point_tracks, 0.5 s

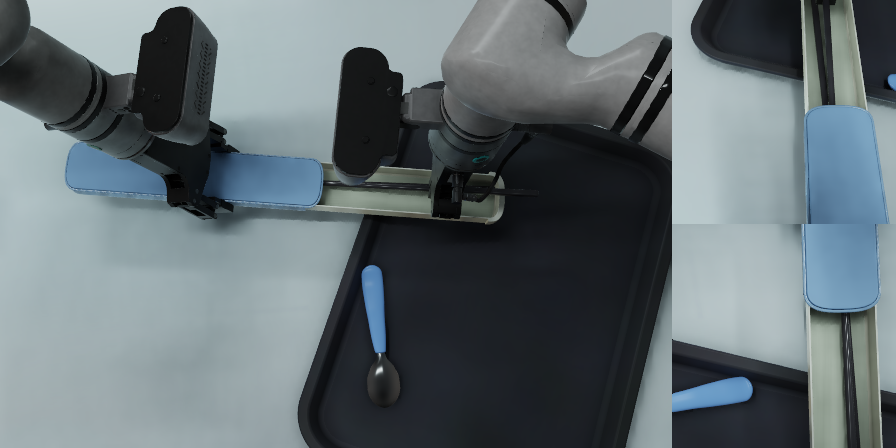R 98 -35 785, -2 24 97, 8 -97 25, 5. L -112 -45 798, 42 26 87, -7 97 -25, 50. Camera 826, 0 -25 -97
0: (460.4, 144.9, 0.668)
1: (438.5, 199.9, 0.782)
2: (439.7, 174.9, 0.788)
10: (142.8, 133.7, 0.693)
11: (216.3, 212.1, 0.789)
12: (224.2, 143.1, 0.807)

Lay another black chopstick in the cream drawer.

0: (420.1, 144.0, 0.670)
1: (404.2, 196.3, 0.784)
2: (405.2, 176.3, 0.789)
10: (142.7, 133.8, 0.693)
11: (218.7, 190.9, 0.794)
12: (221.8, 163.6, 0.801)
